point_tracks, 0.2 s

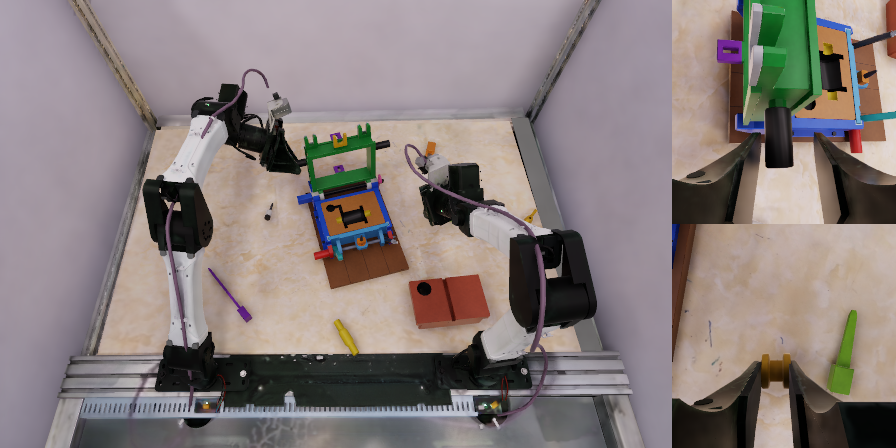R 238 -36 1036, -27 -20 94, 89 -42 17, 19. L -95 -145 985, 92 18 34, 19 56 -81, 39. Camera 945, -3 -49 -87
0: (455.5, 219.0, 0.923)
1: (423.2, 213.1, 1.033)
2: (436.4, 206.8, 1.039)
10: (246.9, 151.9, 0.944)
11: (297.9, 169.6, 0.961)
12: (295.1, 158.7, 1.009)

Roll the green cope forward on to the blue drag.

0: (455.5, 219.0, 0.923)
1: (426.4, 211.6, 1.034)
2: (433.1, 208.3, 1.037)
10: (250.2, 151.5, 0.949)
11: (300.9, 168.9, 0.969)
12: (297.4, 157.8, 1.017)
